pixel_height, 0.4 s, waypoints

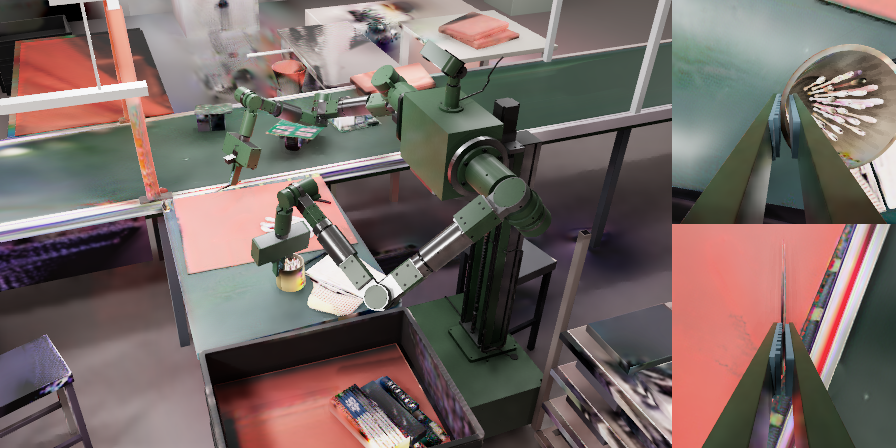R -352 1185 1991, -29 93 -24, -63 0 78, 3. L -162 1169 1481, -13 97 22, 84 -1 54, 7. Camera 1233, 0 56 83, 100 0 0

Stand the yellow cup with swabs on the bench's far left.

R235181056500500501497 L277269072500500500493
